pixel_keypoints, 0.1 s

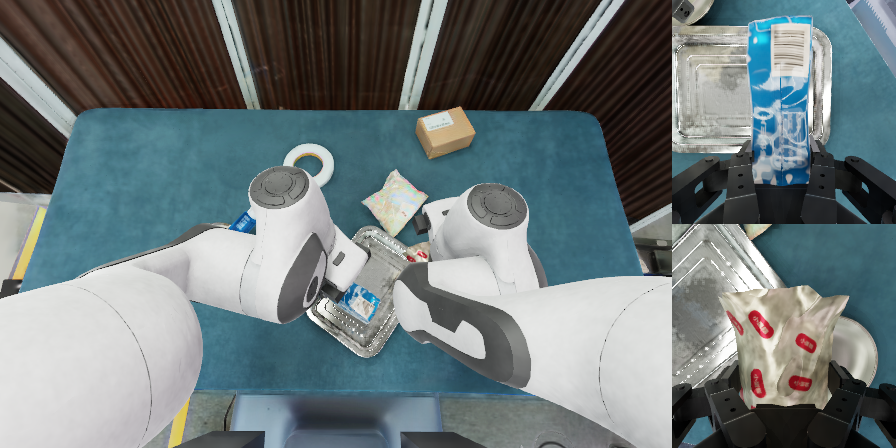R 196 106 762, 2 39 92, 97 -25 9, 73. L -13 108 727, 16 46 87, -58 76 -30, 38. Camera 834, -1 -37 -93

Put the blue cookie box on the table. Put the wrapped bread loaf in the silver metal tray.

R569575485539620480580577497 L422554486441597497447584481
